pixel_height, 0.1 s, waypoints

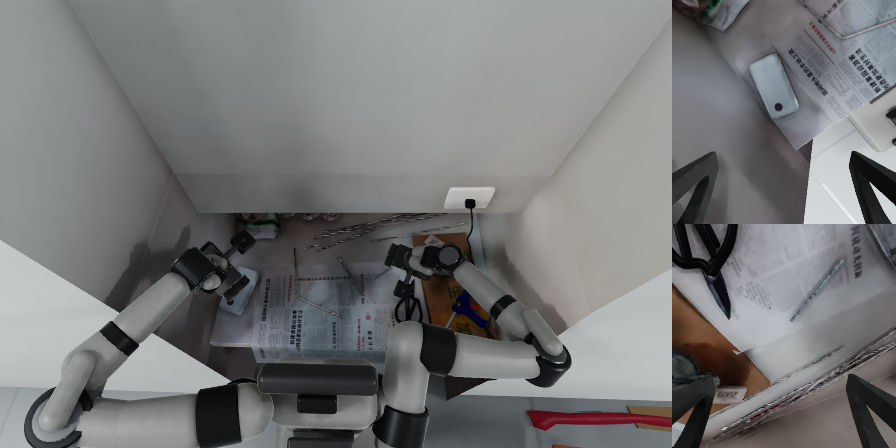R 188 1101 484, -9 96 27, -93 -18 33, 89. L -283 896 377, 1 95 31, 73 21 -66, 89. Camera 1241, -2 87 50, 100 2 0

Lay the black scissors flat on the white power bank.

R406268133501500497499
